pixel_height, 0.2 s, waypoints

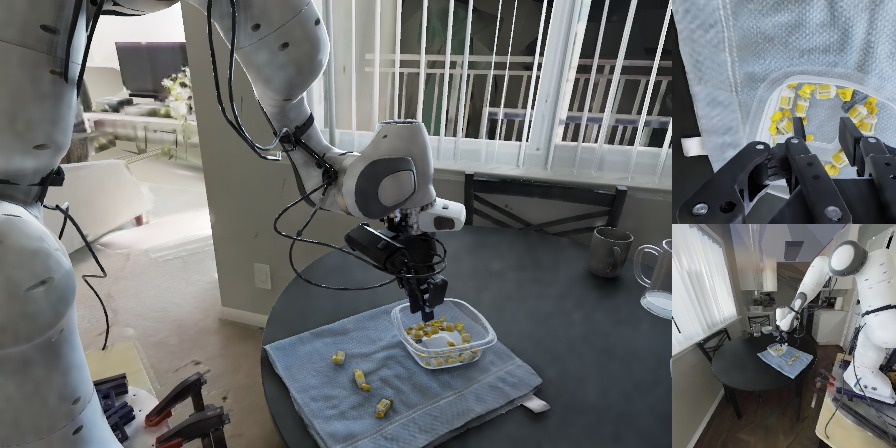R 155 483 678, 17 98 -5, -44 12 89, 30. Camera 602, 0 42 91, 100 0 0

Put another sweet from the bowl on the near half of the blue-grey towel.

R431310113495506498501
